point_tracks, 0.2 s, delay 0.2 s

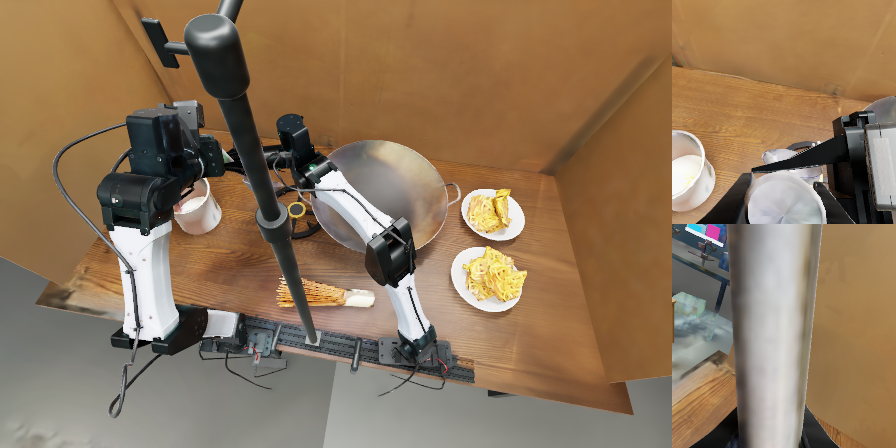R -262 -142 743, -99 10 -4, -11 -98 18, 17. L -253 -157 647, 1 -49 87, 100 -8 -6, 24. Camera 984, 0 -51 -86
0: (275.0, 158.1, 0.748)
1: (223.6, 170.3, 0.740)
2: (222.9, 155.3, 0.746)
10: (185.4, 166.3, 0.542)
11: (221.1, 145.4, 0.645)
12: (199.9, 147.4, 0.648)

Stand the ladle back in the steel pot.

0: (274.7, 158.6, 0.747)
1: (223.4, 177.4, 0.736)
2: (222.1, 149.8, 0.748)
10: (185.2, 166.4, 0.543)
11: (214.0, 145.8, 0.646)
12: (204.4, 146.8, 0.647)
